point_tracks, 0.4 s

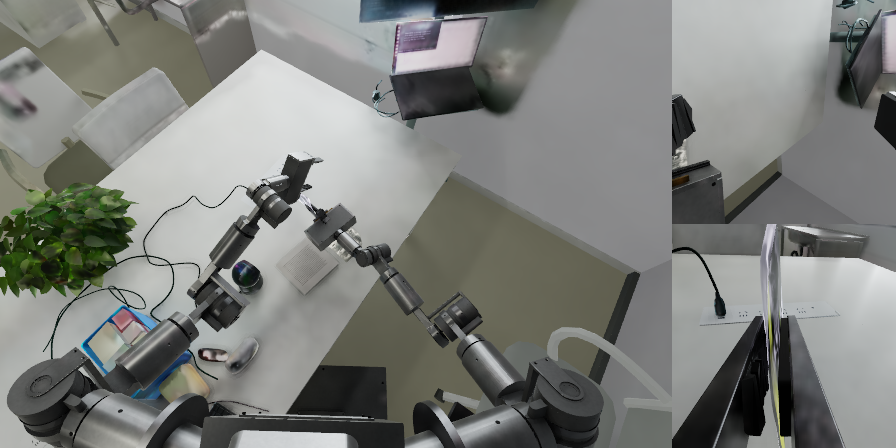R -96 -63 1368, -63 -59 51, 76 -62 22, 5. L -75 -169 1254, 46 -26 85, 39 -80 -46, 96. Camera 1321, 1 -44 -90
0: (330.0, 226.0, 1.306)
1: (306.9, 208.8, 1.365)
2: (312.3, 204.5, 1.370)
10: (293.4, 179.1, 1.152)
11: (319.8, 158.2, 1.228)
12: (307.3, 188.0, 1.280)

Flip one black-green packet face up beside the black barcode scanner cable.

0: (321.4, 229.6, 1.296)
1: (300.6, 212.6, 1.365)
2: (302.4, 207.8, 1.355)
10: (293.9, 179.0, 1.150)
11: (320.4, 158.1, 1.226)
12: (307.8, 188.1, 1.278)
